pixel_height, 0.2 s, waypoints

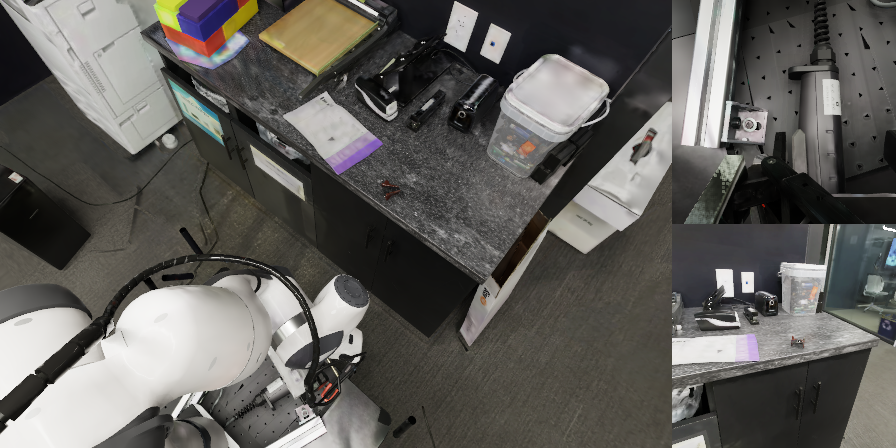R -97 1000 142, -37 89 -27, -57 1 82, 73. Camera 1060, 0 89 46, 100 0 0

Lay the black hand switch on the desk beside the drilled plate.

R292374054502499500499
